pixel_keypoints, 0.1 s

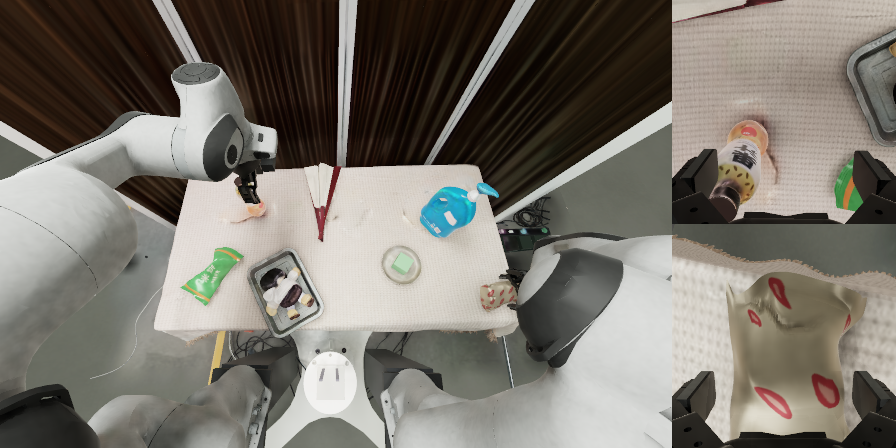R 551 216 803, -6 14 99, 21 97 -13, 85. L -213 -102 677, -1 38 92, 4 92 -38, 85. Camera 861, 1 -38 -92

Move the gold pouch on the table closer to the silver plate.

R700609510664576510674628507 L408403500421472497424418502
